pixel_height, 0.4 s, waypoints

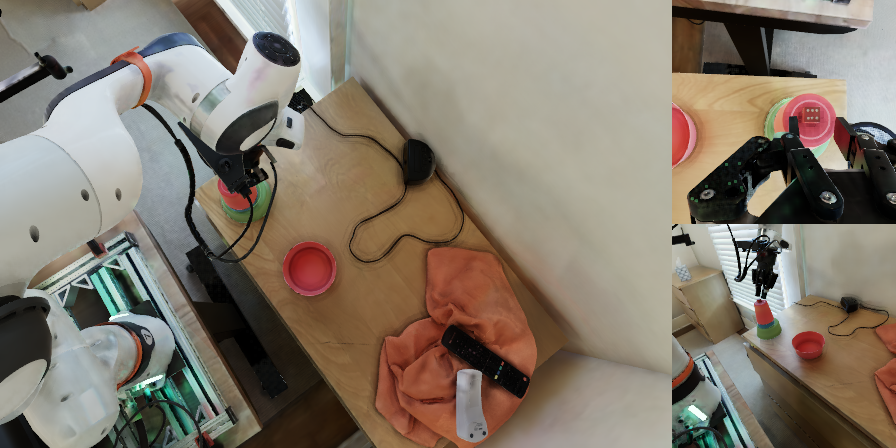R -205 885 241, -37 89 -28, -62 -1 78, 38. Camera 1065, 0 99 16, 100 0 0

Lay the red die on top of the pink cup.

R240185241499500500540
